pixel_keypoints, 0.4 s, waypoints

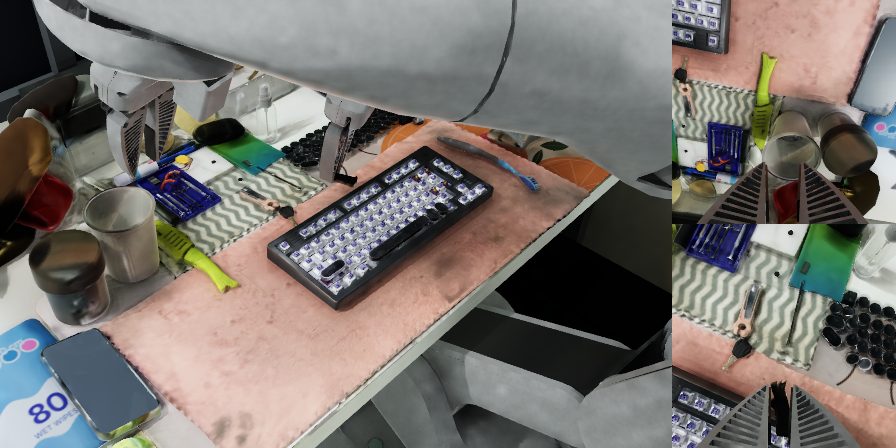R -7 -81 1083, -20 68 71, 39 -61 69, 18. L -229 -78 873, -24 57 78, -57 57 -59, 29. Camera 723, 0 -75 -67

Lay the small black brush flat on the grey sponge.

R605264543576365547588350541 L311292500290419498322384502
